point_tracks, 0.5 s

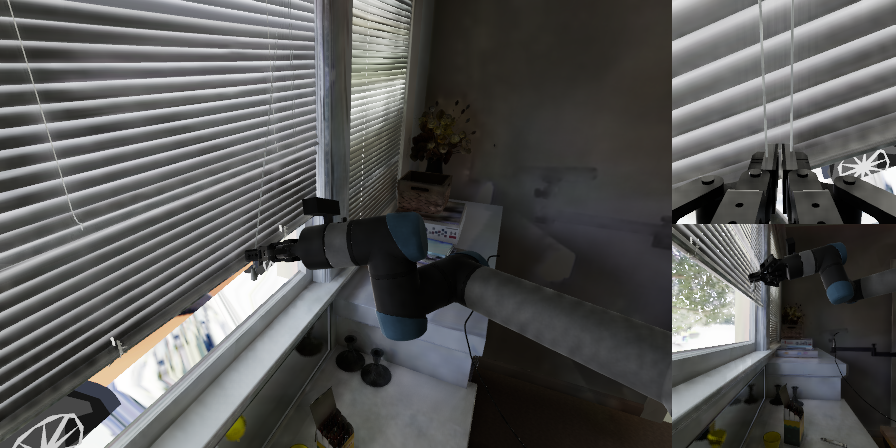R -145 56 665, -91 14 40, 40 1 92, 3. Camera 881, 0 -92 -40
0: (314.7, 247.7, 0.617)
1: (252.4, 255.4, 0.654)
2: (260.1, 254.5, 0.675)

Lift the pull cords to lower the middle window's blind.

0: (322.0, 231.3, 0.633)
1: (261.7, 240.1, 0.673)
2: (268.0, 239.4, 0.691)
